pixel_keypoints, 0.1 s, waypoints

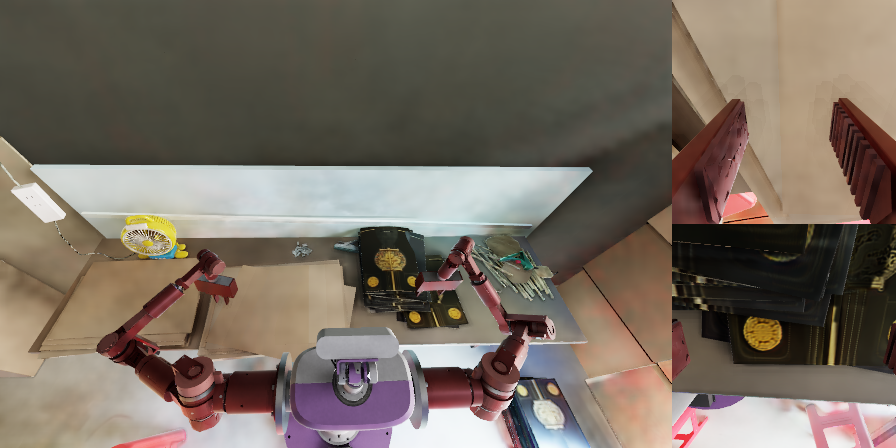R 404 301 1143, -6 62 78, 100 -2 9, 92. L -509 341 1170, -6 75 66, 98 17 -10, 39. Camera 1224, 3 -63 -78

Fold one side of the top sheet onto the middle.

R601584499579603500604601500 L381590501394616501380612502
